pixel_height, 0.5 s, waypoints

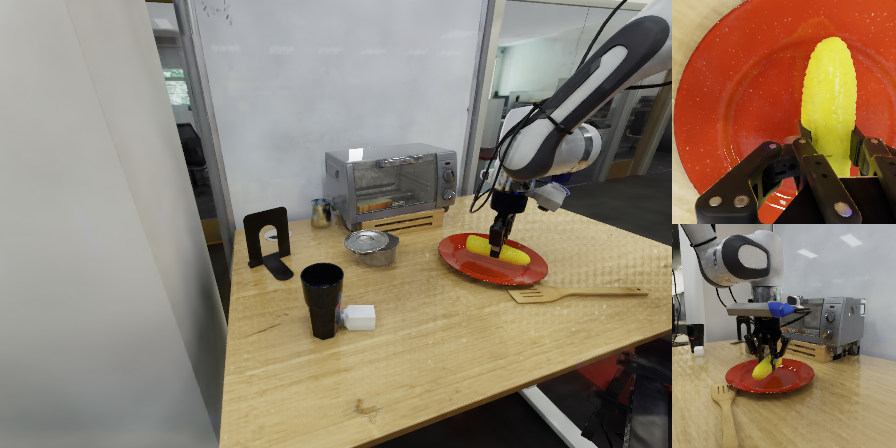R 410 376 627, 1 100 -3, -68 -1 -74, 32. Camera 421, -1 42 91, 100 2 0

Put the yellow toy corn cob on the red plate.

R496254031503500501468
